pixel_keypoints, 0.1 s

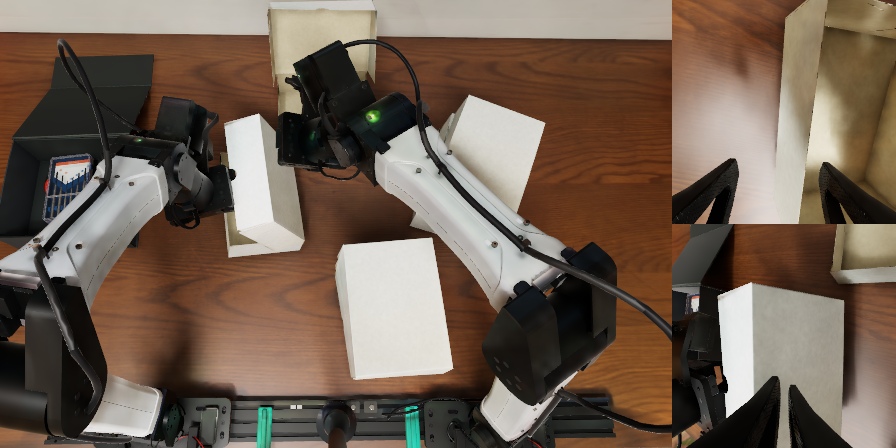R -75 -111 671, -57 0 82, 82 1 57, 4. L -204 -32 750, 7 15 99, 98 -22 -4, 50. Camera 790, 3 -33 -94

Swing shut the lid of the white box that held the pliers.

R495375515447394517458396513 L321457477380457475344473486
